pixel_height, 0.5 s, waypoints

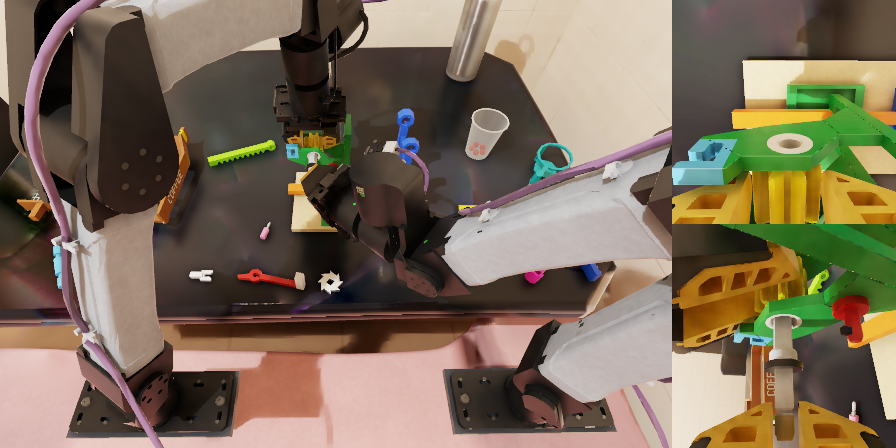R -33 412 364, -58 29 76, 43 90 -2, 8. L -35 404 445, 1 99 16, 100 -1 0, 30. Camera 547, 0 82 57, 100 0 0

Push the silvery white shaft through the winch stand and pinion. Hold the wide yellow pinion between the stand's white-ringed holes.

R313182134500501503492 L310138158500500500513
